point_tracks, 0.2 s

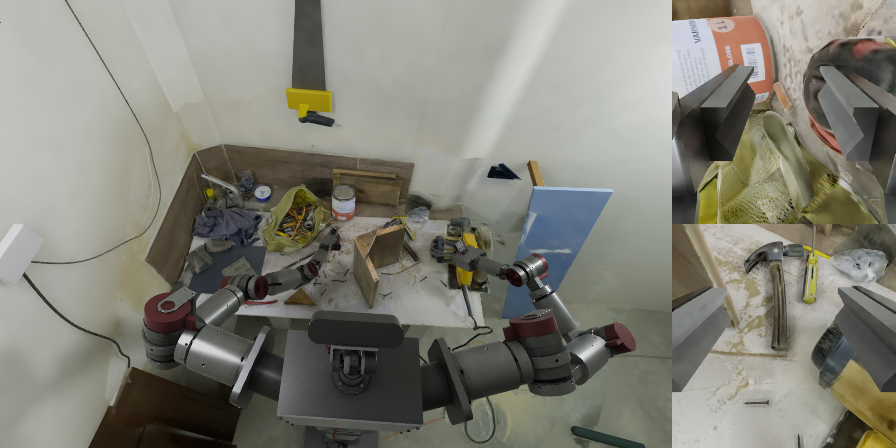R 398 87 1381, -40 -20 90, 85 -45 28, 59. L -1 43 1603, 25 -36 90, -20 89 41, 37. Camera 1441, -1 -53 -85
0: (461.5, 255.3, 1.273)
1: (431.4, 251.4, 1.370)
2: (447.3, 241.9, 1.392)
10: (328.5, 244.5, 1.495)
11: (334.6, 239.2, 1.615)
12: (337.1, 227.9, 1.591)

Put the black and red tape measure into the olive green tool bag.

0: (461.8, 255.3, 1.275)
1: (431.7, 251.4, 1.372)
2: (447.8, 241.8, 1.394)
10: (330.2, 246.2, 1.492)
11: (336.3, 241.0, 1.612)
12: (339.0, 229.2, 1.587)
